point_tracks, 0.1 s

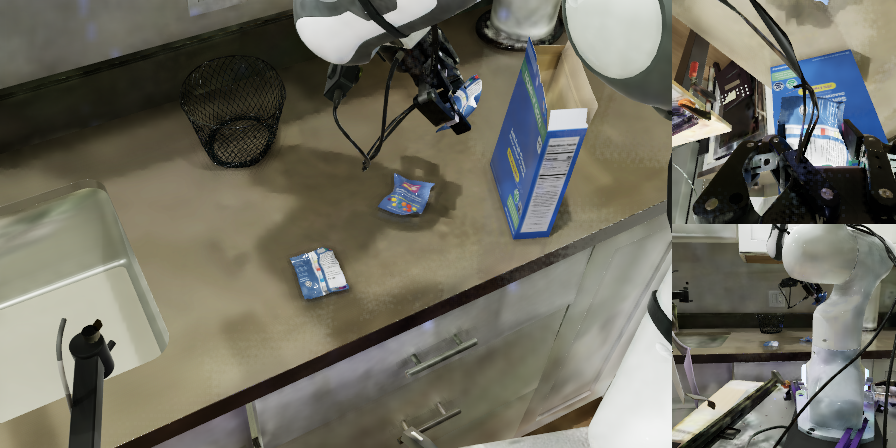R 172 -153 973, 59 56 58, 16 -78 60, 59. Camera 824, 0 -67 -74
0: (415.8, 49.3, 0.904)
1: (461.1, 131.7, 0.950)
2: (464.1, 91.8, 0.997)

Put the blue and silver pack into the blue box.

0: (444.3, 12.9, 0.869)
1: (508.5, 78.9, 0.913)
2: (507.3, 59.5, 0.937)
